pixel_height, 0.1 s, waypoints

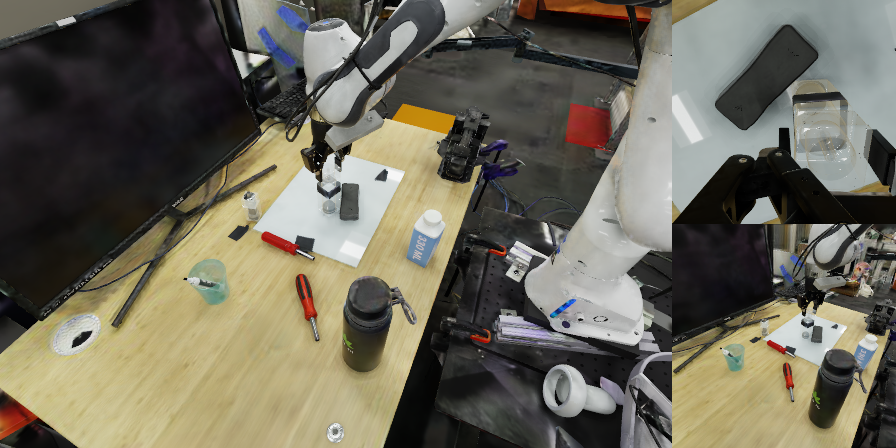R -18 579 692, 0 100 -1, -77 0 -64, 56. Camera 717, 0 74 67, 100 0 0

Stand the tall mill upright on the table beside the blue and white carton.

R329172139501500499451
